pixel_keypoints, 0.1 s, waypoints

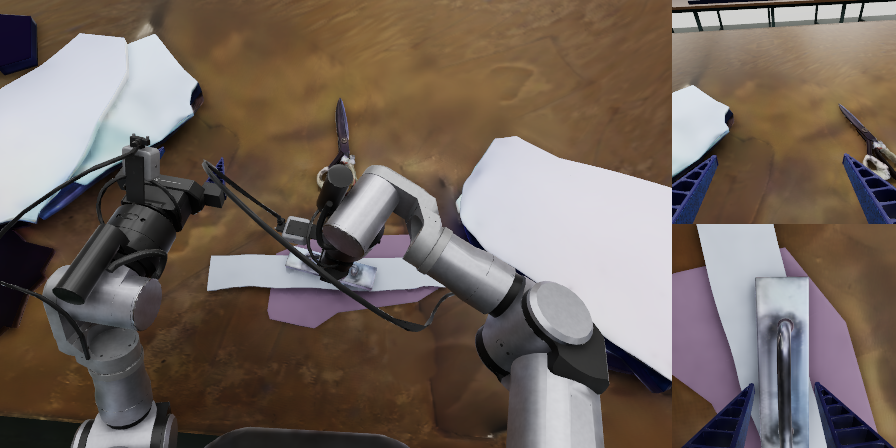R -11 77 824, -26 34 91, 27 -88 40, 51. L -247 -114 697, 17 -77 62, 98 18 -5, 103. Camera 840, 0 -41 -91

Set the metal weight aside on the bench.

R510531500493563513495550488
